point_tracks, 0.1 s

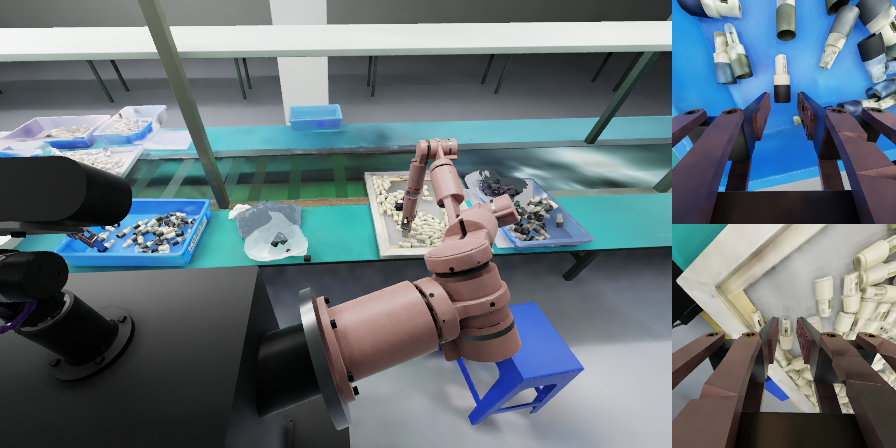R 261 29 994, 5 73 68, 49 -61 62, 21. L -847 75 951, 4 61 79, 96 18 -19, 31. Camera 768, 0 -71 -70
0: (411.2, 206.7, 0.913)
1: (404.8, 235.4, 0.982)
2: (408.4, 228.4, 1.007)
10: (67.6, 224.7, 0.855)
11: (101.7, 246.7, 0.946)
12: (90.3, 243.9, 0.955)

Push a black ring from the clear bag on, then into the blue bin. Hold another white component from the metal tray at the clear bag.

0: (411.2, 206.7, 0.913)
1: (404.8, 235.3, 0.982)
2: (408.4, 228.5, 1.007)
10: (58.4, 212.9, 0.821)
11: (94.8, 236.7, 0.912)
12: (83.2, 233.7, 0.922)
